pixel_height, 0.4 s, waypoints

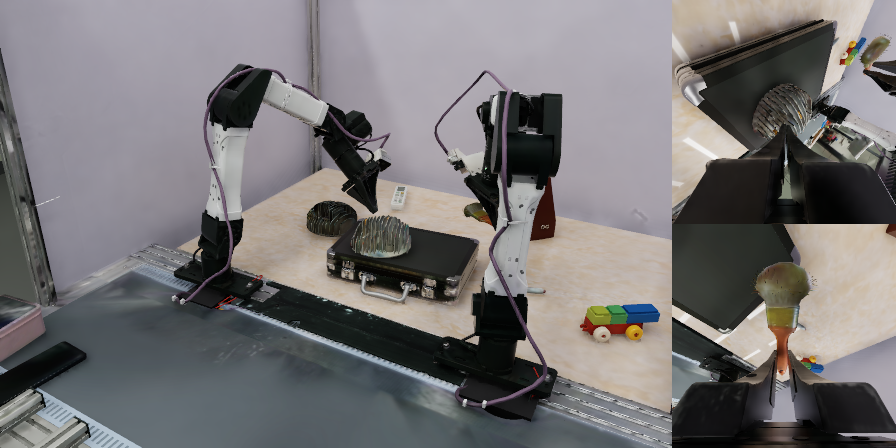R 340 511 1100, 2 98 22, 89 -11 43, 18. L 89 535 1243, 63 72 -29, 61 -69 -38, 0. Camera 670, 0 42 91, 100 0 0

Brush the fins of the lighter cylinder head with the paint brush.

R528230145504527504482 L378195168505488506500
